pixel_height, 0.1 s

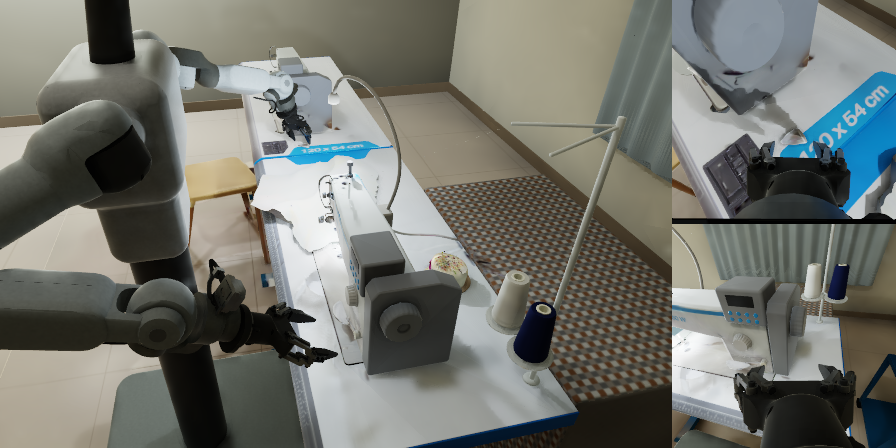R -23 676 615, 73 56 39, 46 2 -89, 89. L -132 828 1741, 22 88 41, 88 0 -47, 68. Camera 857, 0 57 82, 100 0 0

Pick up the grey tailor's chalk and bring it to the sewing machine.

L302142024501499501499
